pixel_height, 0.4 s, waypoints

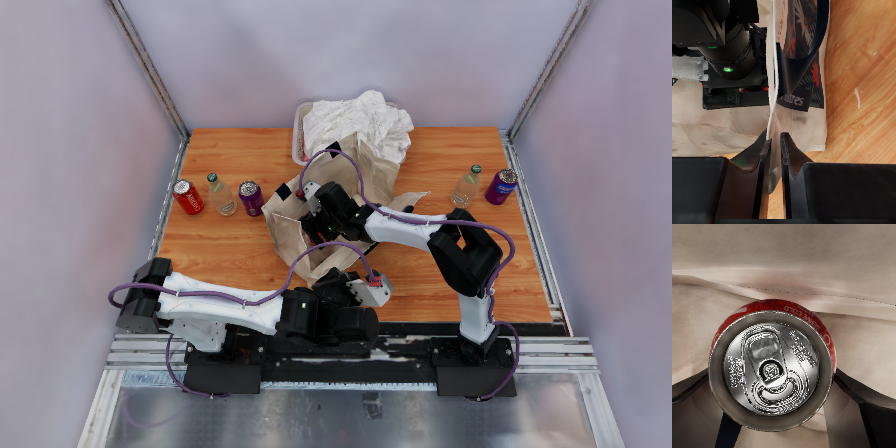R -59 895 498, -55 72 43, 62 0 79, 64. L -12 760 314, 30 43 85, 51 69 -52, 7. Camera 970, -1 87 50, 100 2 0

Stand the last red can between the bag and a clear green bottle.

R319227090502500503459 L336273210500500500493
